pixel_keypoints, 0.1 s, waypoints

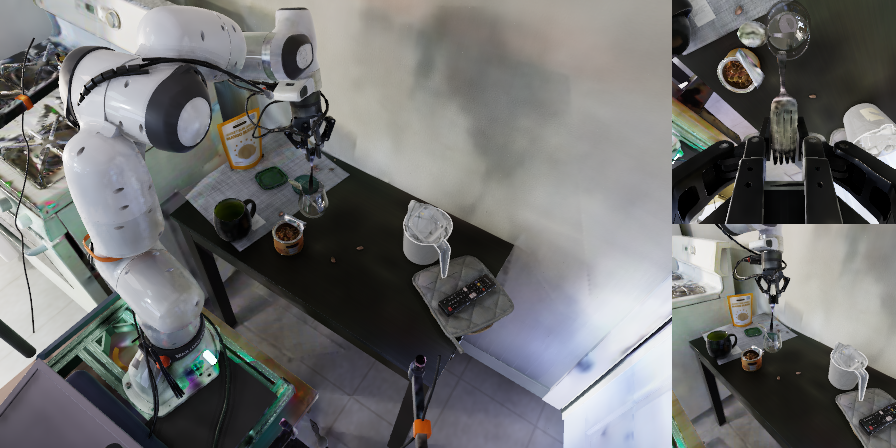R -59 -177 1185, 11 82 57, 93 -28 24, 21. Camera 1080, 0 -63 -78

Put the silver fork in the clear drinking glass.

R472360547475424547482421543
